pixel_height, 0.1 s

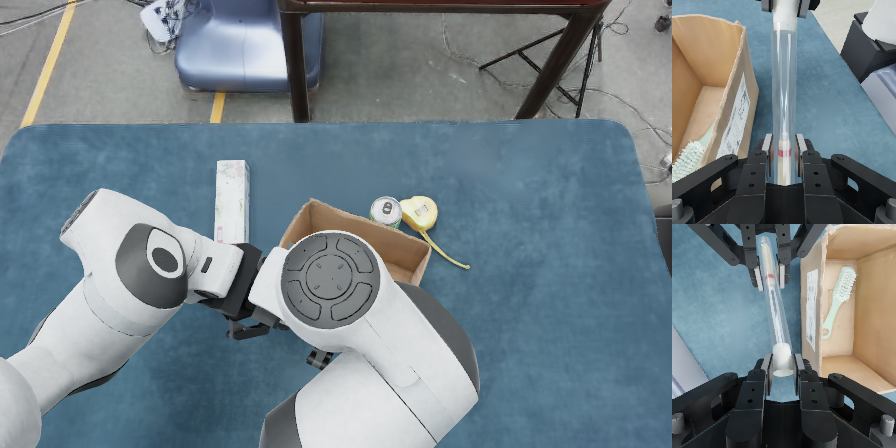R 11 621 113, 4 100 9, 42 -10 90, 18. L -75 708 142, 65 73 -20, -30 0 -96, 19. Camera 873, 1 92 39, 100 -1 0

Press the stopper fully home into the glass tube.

R331320238502501501482 L295315177499503495481
